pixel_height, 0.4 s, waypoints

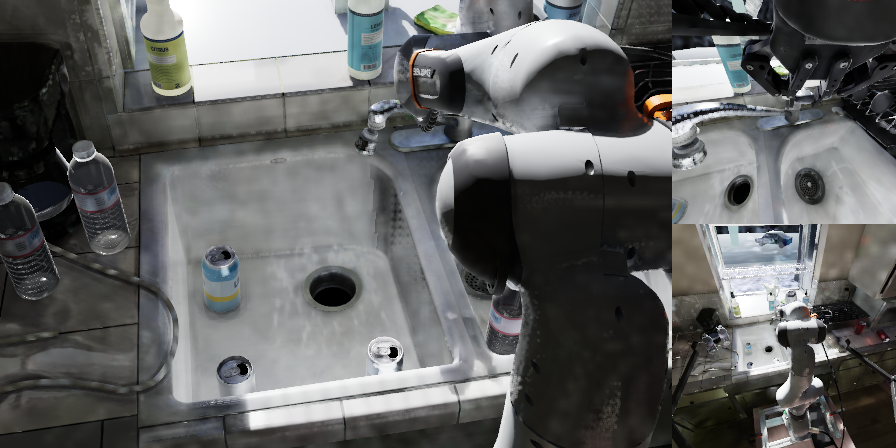R 214 730 1010, 6 87 48, 99 0 -11, 35. Camera 890, 0 71 71, 100 0 0

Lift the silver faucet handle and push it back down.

R473088176492500502485
